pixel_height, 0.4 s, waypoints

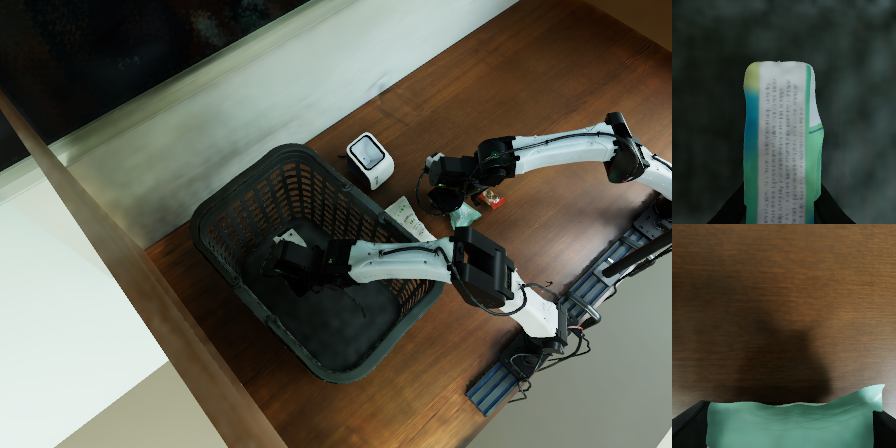R 264 983 573, -23 93 27, 75 -1 66, 69. L -97 955 361, -38 86 34, 71 4 70, 24. Camera 1011, -1 89 45, 100 1 0

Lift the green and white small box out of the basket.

R441197028500500500495 L296271056500500500486
